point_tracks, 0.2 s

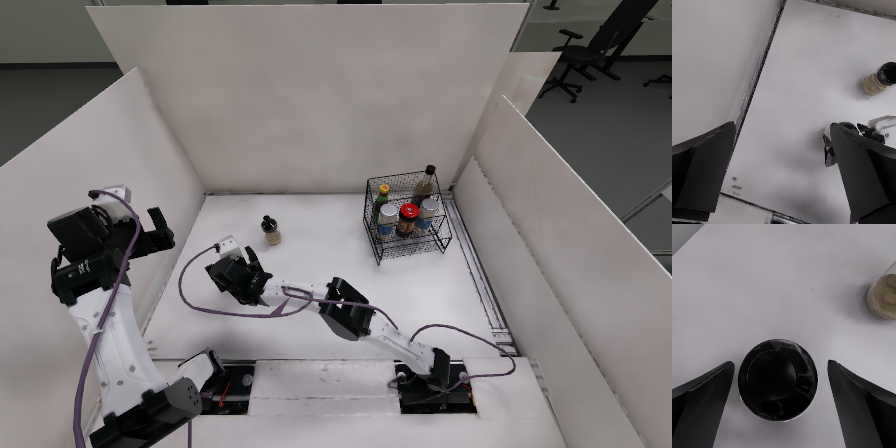R -331 147 870, -47 -32 82, 85 -43 32, 89. L -462 32 640, -25 -37 90, 96 -22 17, 92. Camera 850, -1 -63 -77
0: (243.6, 286.3, 0.771)
1: (221.2, 275.8, 0.853)
2: (252.7, 260.1, 0.887)
10: (124.5, 261.0, 0.532)
11: (172.4, 231.8, 0.649)
12: (123.0, 242.0, 0.630)

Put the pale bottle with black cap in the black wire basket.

0: (242.5, 283.9, 0.762)
1: (219.6, 273.2, 0.842)
2: (252.1, 257.4, 0.878)
10: (124.5, 261.0, 0.532)
11: (172.6, 231.8, 0.649)
12: (123.2, 242.0, 0.630)
